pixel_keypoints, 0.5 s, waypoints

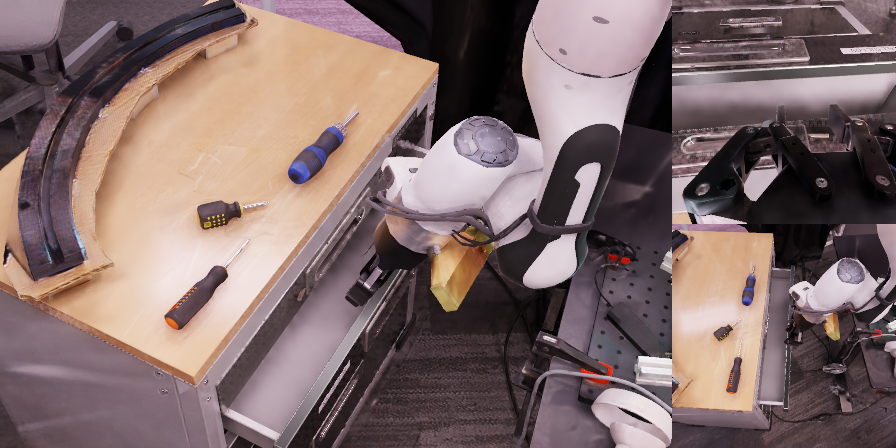R 37 87 1162, -37 51 77, -50 59 -63, 44. Camera 827, 0 -69 -72

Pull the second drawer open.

R532570557514609551495651557
